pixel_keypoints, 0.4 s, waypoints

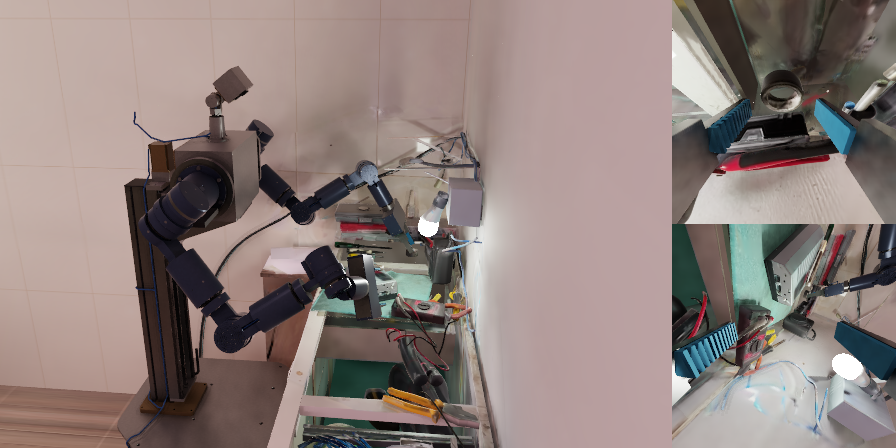R 117 170 1641, 37 8 92, -15 -98 15, 92. L 266 75 2148, 51 82 25, 17 -38 91, 61. Camera 845, 0 -94 -34

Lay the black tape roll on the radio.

R528594500 L558495502575529504573545500
